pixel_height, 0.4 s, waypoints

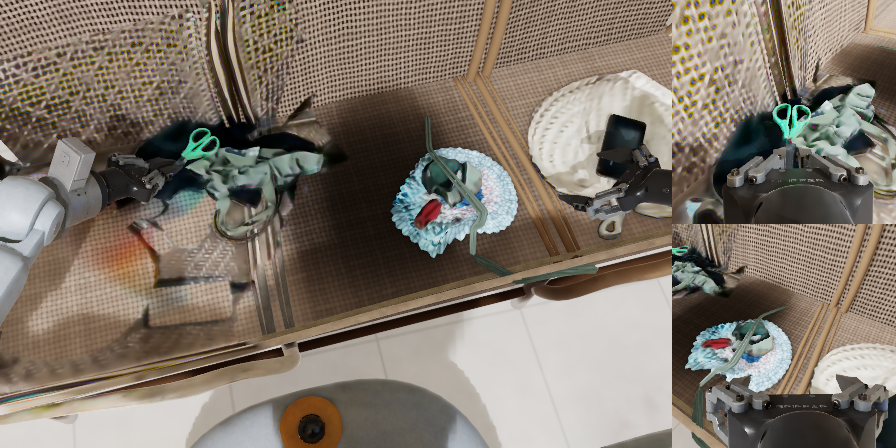R 375 864 465, -52 69 50, 69 0 72, 100. L -272 931 521, 47 65 60, 78 0 -62, 14. Camera 994, 0 91 41, 100 0 0

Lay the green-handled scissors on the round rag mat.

R578176131500500500501 L273179065500515500486
